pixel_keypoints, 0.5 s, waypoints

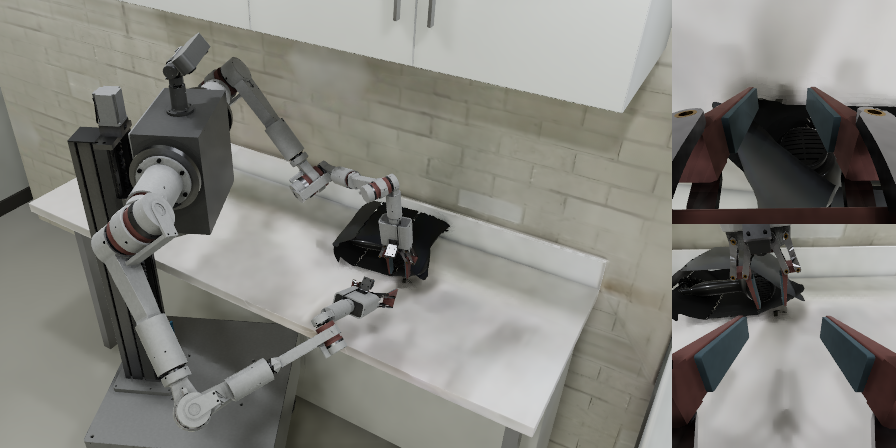R 126 172 1836, 51 -14 85, 84 32 -45, 63. L 182 135 1974, 12 76 63, -89 -20 40, 44. Camera 1290, 0 -83 -56

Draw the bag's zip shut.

R526611500533586501561605499 L564525502554565503577575502
